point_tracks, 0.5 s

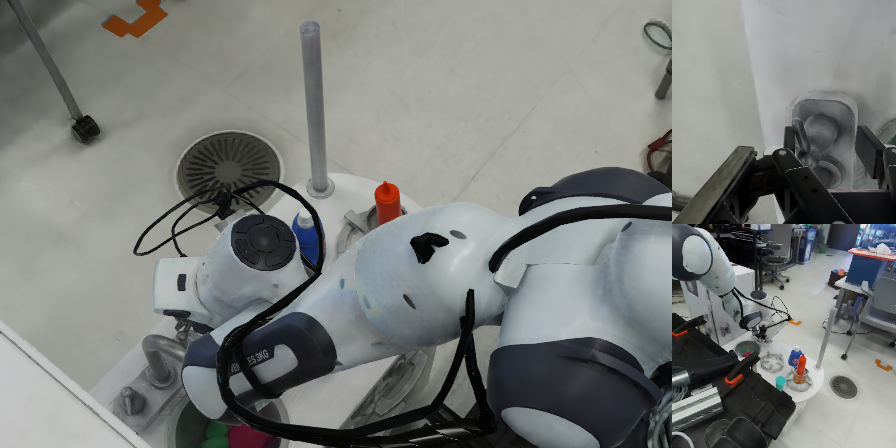R -192 154 1189, -34 40 85, 68 73 -7, 48. Camera 1146, 0 -53 -85
0: (214.6, 309.0, 1.087)
1: (178.5, 318.7, 1.192)
2: (212.1, 355.5, 1.187)

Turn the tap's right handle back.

0: (219.7, 312.0, 1.086)
1: (187.4, 316.3, 1.194)
2: (216.5, 356.6, 1.187)
